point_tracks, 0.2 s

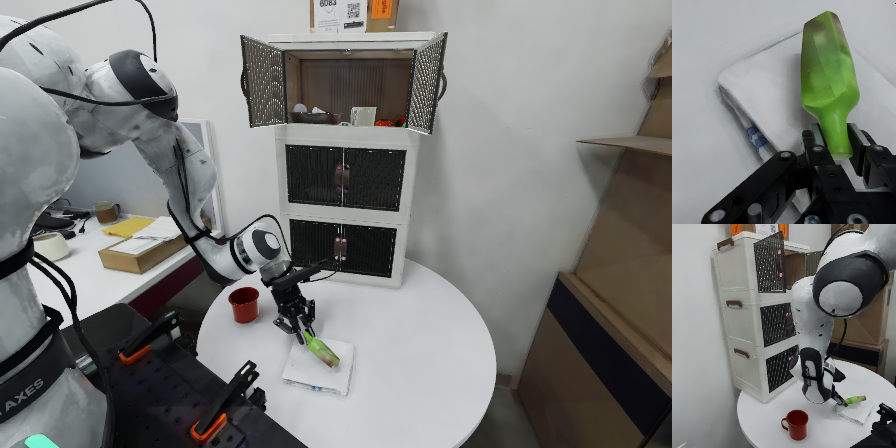R -78 311 727, 46 87 -16, -72 26 -65, 22. Camera 625, 2 -92 -39
0: (288.1, 298.1, 0.747)
1: (313.2, 334.7, 0.741)
2: (301.0, 343.0, 0.713)

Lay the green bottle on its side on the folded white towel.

0: (288.9, 300.0, 0.754)
1: (317.1, 334.1, 0.754)
2: (297.9, 347.1, 0.711)
